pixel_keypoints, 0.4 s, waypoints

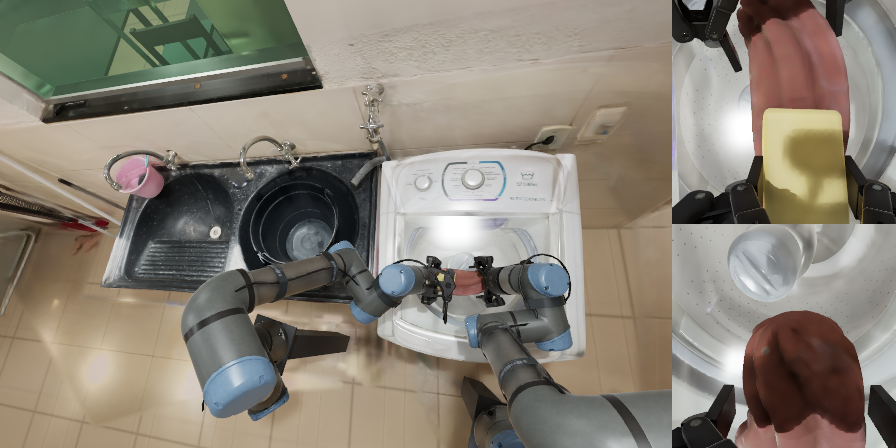R 434 180 1035, -14 19 97, 18 97 -16, 87. L 320 174 1026, 60 14 79, -14 99 -7, 53. Camera 1120, -28 -31 -91

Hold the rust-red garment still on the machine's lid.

R661585500634559501642613499 L587584505601592506603576504
